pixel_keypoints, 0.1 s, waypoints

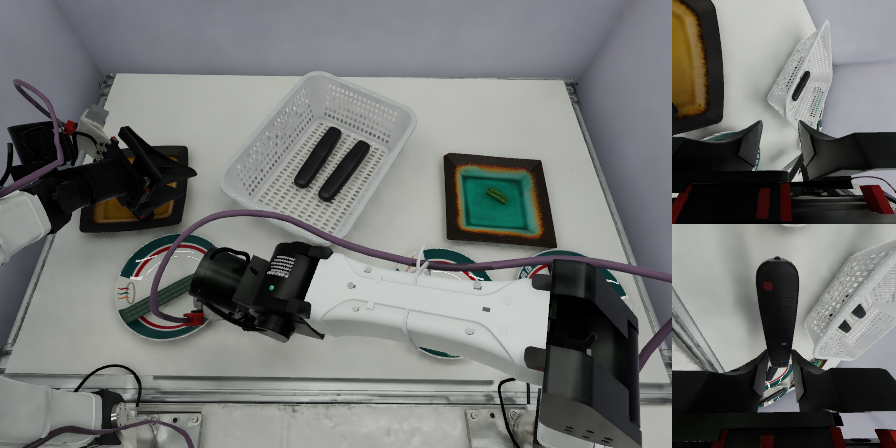R -52 101 617, -14 8 99, -5 -100 8, 35. L -267 -73 680, 51 -34 79, 61 -50 -62, 57. Camera 707, 1 -47 -88

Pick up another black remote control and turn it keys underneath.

R468594473452562476452542462 L279466495362416454354461476
